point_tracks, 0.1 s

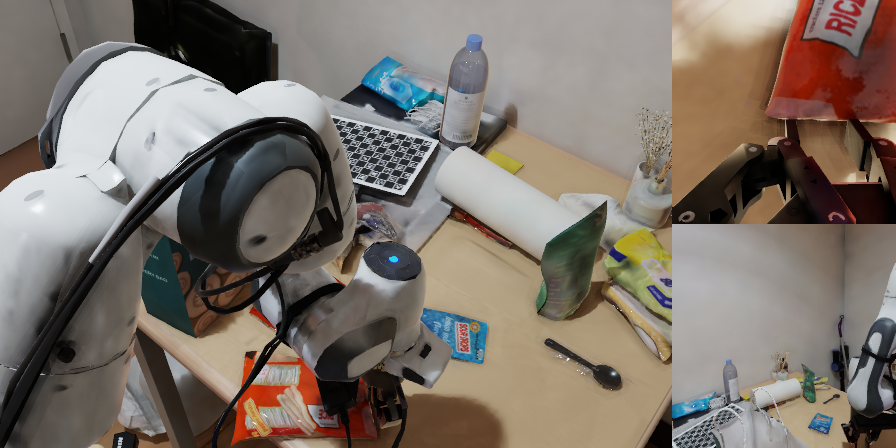R 64 281 1053, -1 70 72, -25 -70 67, 40. Camera 971, 0 -70 -72
0: (382.7, 364.6, 0.966)
1: (384.0, 425.3, 1.032)
2: (372.6, 391.0, 1.073)

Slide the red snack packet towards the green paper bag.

0: (362.8, 361.9, 0.969)
1: (366.6, 422.4, 1.035)
2: (354.9, 388.4, 1.075)
